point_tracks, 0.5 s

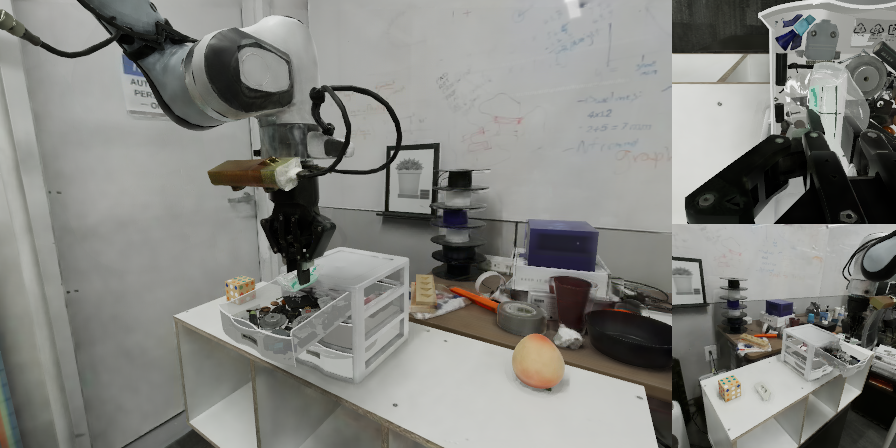R -57 78 505, 3 98 18, -79 -8 60, 18. Camera 366, -3 -98 -18
0: (294.3, 196.4, 0.484)
1: (307.9, 277.2, 0.493)
2: (289.5, 272.8, 0.517)

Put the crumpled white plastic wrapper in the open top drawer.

0: (287.9, 197.0, 0.478)
1: (297.7, 277.5, 0.493)
2: (288.2, 275.2, 0.505)
